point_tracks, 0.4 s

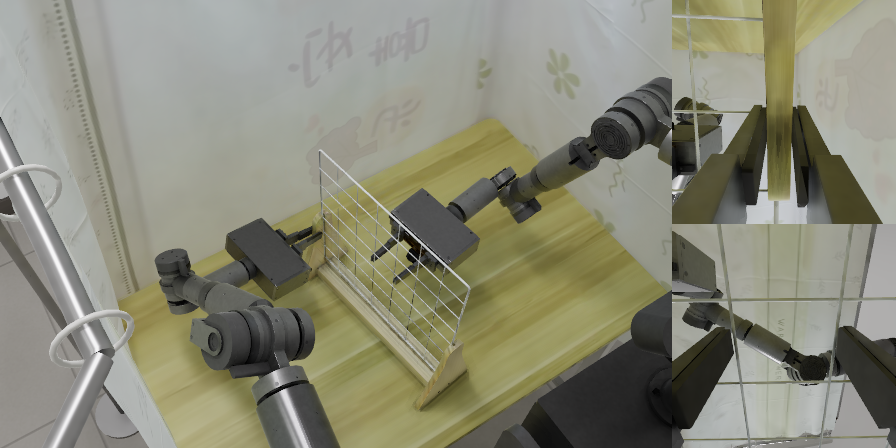R 95 77 1335, -76 55 -34, 65 63 -42, 53. L -45 20 1452, 73 -39 56, -66 -63 42, 12. Camera 1364, 0 -56 -83
0: (435.8, 229.5, 1.376)
1: (374.8, 253.2, 1.350)
2: (402.4, 279.9, 1.320)
10: (265.1, 259.4, 1.385)
11: (307.8, 229.0, 1.459)
12: (318.2, 239.3, 1.446)

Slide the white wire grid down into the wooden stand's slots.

0: (434.9, 235.5, 1.394)
1: (375.3, 259.7, 1.369)
2: (400.7, 284.6, 1.339)
10: (265.1, 259.4, 1.385)
11: (309.8, 230.9, 1.457)
12: (316.3, 237.4, 1.448)
